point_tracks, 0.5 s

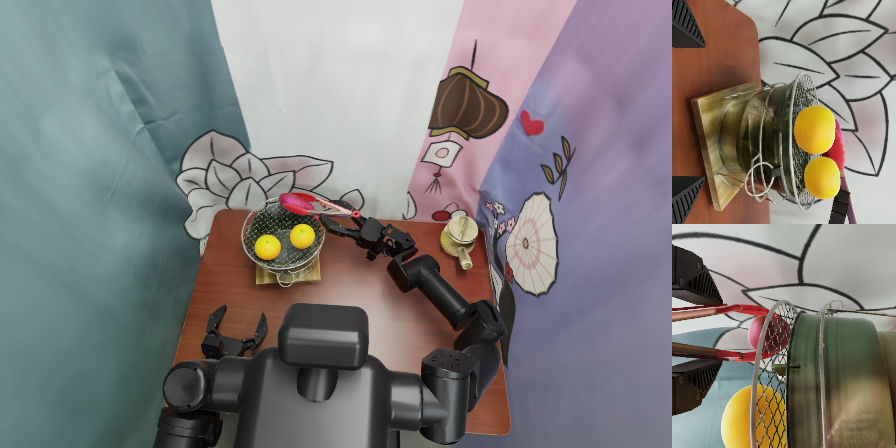R -29 -40 1215, -88 -48 1, -41 73 -54, 53. L -261 240 1170, 19 -67 72, 98 19 -8, 108. Camera 1261, 2 -51 -86
0: (361.4, 229.5, 1.214)
1: (331.5, 202.1, 1.235)
2: (321.4, 219.4, 1.195)
10: (231.1, 342.8, 1.083)
11: (267.8, 311.0, 1.164)
12: (225.6, 302.0, 1.175)

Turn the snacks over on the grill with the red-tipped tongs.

0: (355.9, 227.8, 1.158)
1: (327.7, 201.5, 1.207)
2: (318.3, 206.8, 1.153)
